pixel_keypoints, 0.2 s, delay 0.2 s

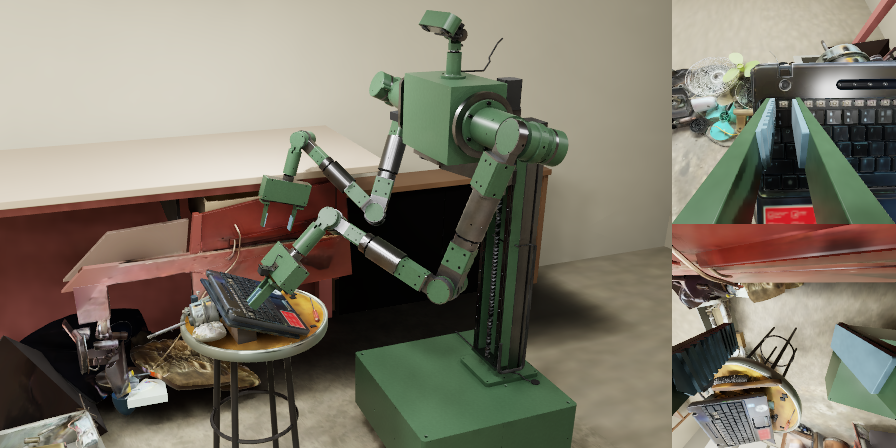R -192 1 2278, -26 94 23, 89 14 43, 86. L -205 195 1768, -66 75 1, -38 -35 86, 15. Camera 909, 0 -94 -34

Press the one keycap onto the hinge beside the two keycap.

R450448500426497500456504500 L448568501416619498419624505
